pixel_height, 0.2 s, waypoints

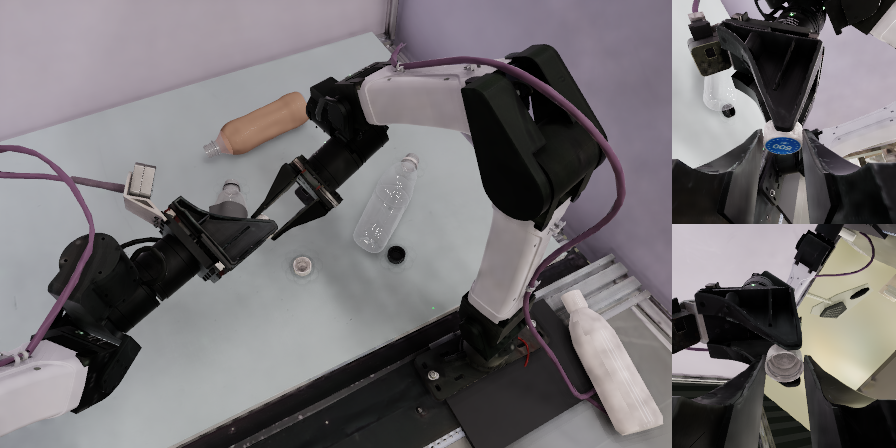R -84 500 343, -73 33 -60, 68 49 -55, 29. L -97 496 331, 66 0 75, 37 -87 -33, 29. Camera 700, 0 83 56, 100 0 0

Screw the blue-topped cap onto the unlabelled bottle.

R270222200500500500539 L259229204500501500471
